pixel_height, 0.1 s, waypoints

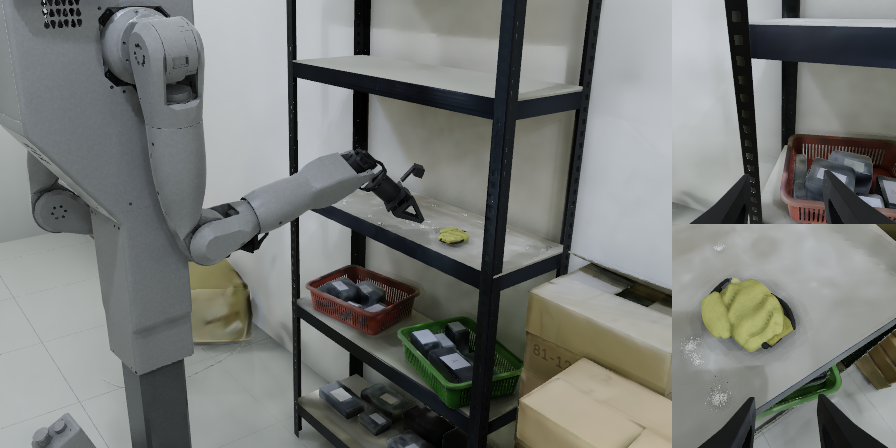R 213 589 1667, 74 67 5, 7 1 -100, 36. L -233 745 1967, 61 3 79, 79 -1 -61, 42. Base. Camera 1096, 0 34 94, 100 0 0

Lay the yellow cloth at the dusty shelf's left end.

R418217507499499500499 L261232351500499499499 B518507503
